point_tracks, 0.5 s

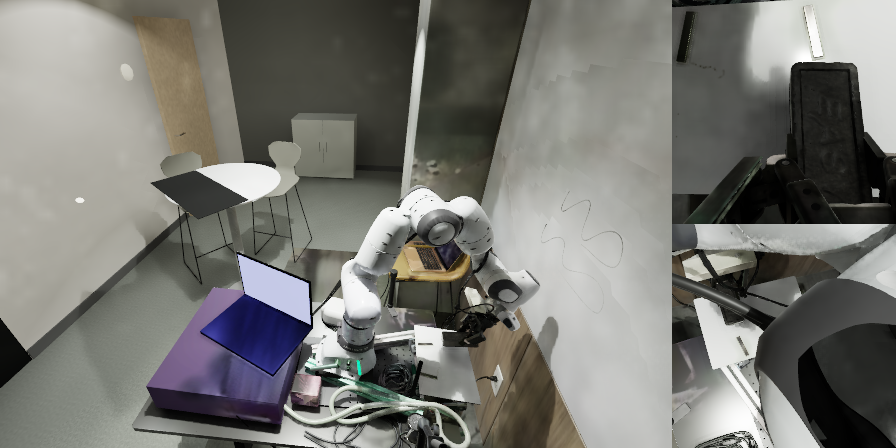R 470 429 1202, -53 73 44, 14 -43 89, 47. Camera 1091, 0 -86 -51
0: (483.8, 318.7, 1.149)
1: (462.5, 344.6, 1.172)
2: (458.8, 331.3, 1.232)

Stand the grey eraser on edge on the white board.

0: (467.7, 304.7, 1.153)
1: (455.5, 332.5, 1.186)
2: (455.9, 328.5, 1.210)
